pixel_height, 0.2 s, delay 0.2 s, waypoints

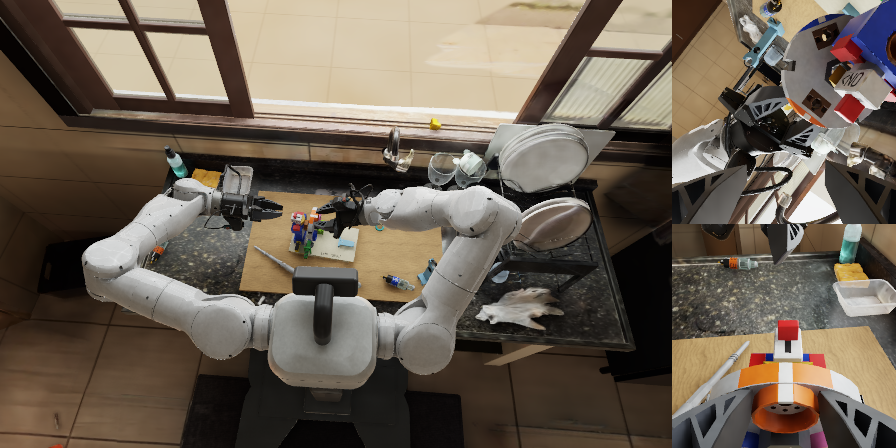R -43 1032 565, -86 49 16, 19 1 98, 34. L -159 979 564, 98 19 -4, -9 61 79, 55. Camera 1209, 1 88 47, 100 -1 0

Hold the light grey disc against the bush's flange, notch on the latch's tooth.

R318220170500500500466 L279210230500500500499
